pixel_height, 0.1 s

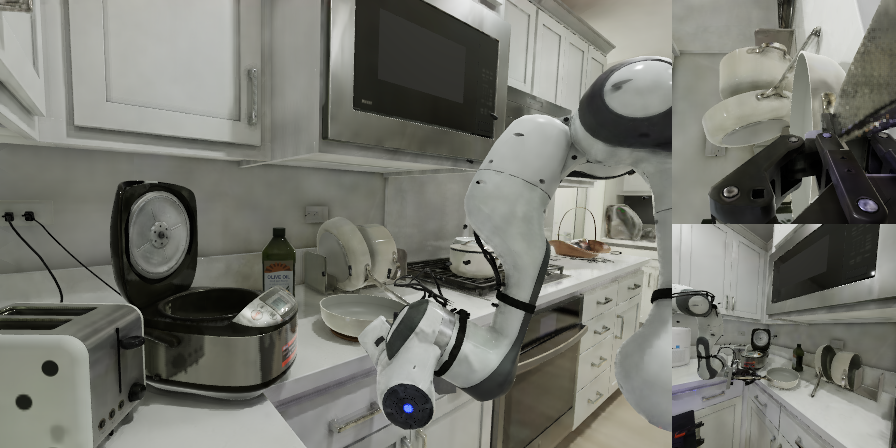R 155 320 763, 16 10 98, 0 100 -10, 12. Camera 385, 0 8 100, 100 -2 0

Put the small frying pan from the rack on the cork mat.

R397335056498501500488
